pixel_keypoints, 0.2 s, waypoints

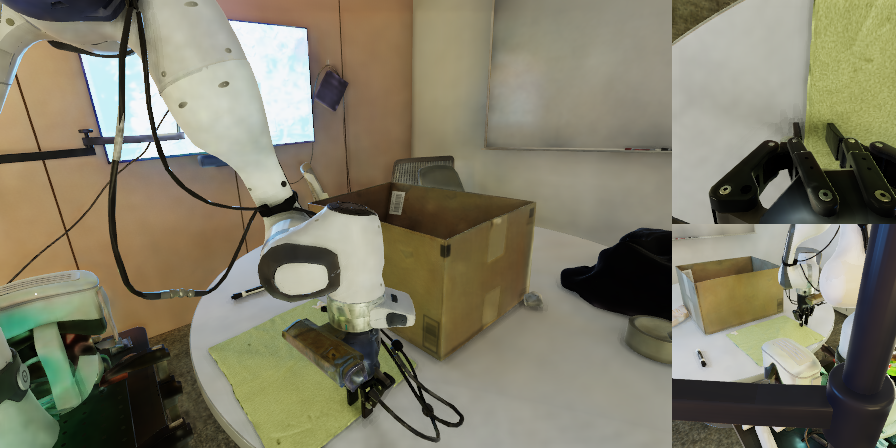R 40 304 558, 6 95 30, -65 -19 74, 32. Camera 477, -6 -95 -30

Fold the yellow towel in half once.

R523684504530777526521767483
